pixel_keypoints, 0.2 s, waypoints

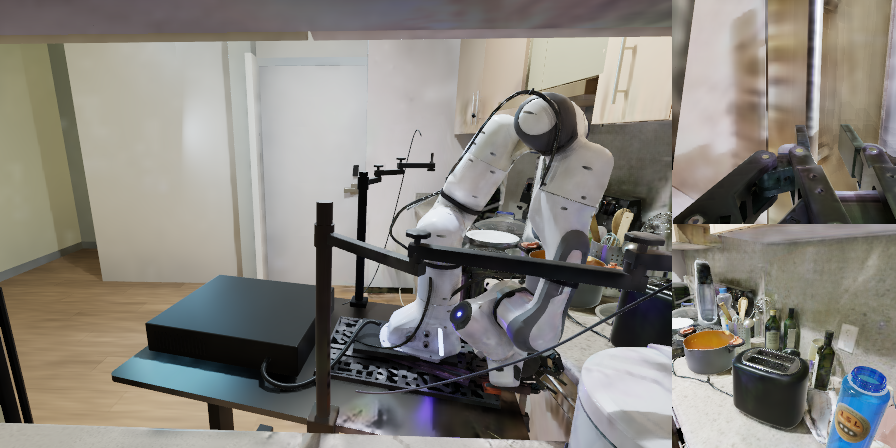R 551 402 878, 78 57 26, 62 -76 -20, 28. Camera 687, 0 -97 -23

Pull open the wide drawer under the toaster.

R689712509712755509728733507
